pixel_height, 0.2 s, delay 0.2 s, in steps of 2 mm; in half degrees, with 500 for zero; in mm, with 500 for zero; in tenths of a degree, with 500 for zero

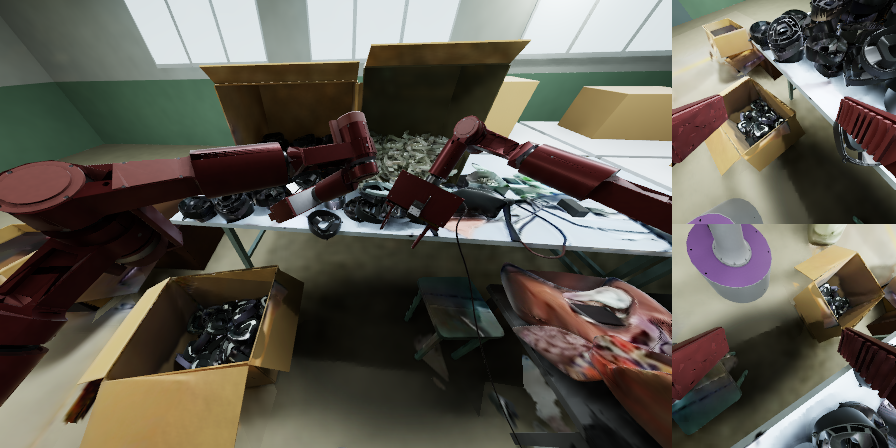R 170 385 379, -43 85 -30, -81 -23 53, 92. L -150 332 435, -66 61 45, 63 12 76, 92. Base. Camera 1306, -1 67 74, 100 2 0

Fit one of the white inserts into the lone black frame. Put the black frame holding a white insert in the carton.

R399234461 L287210487500500500500 B520494501
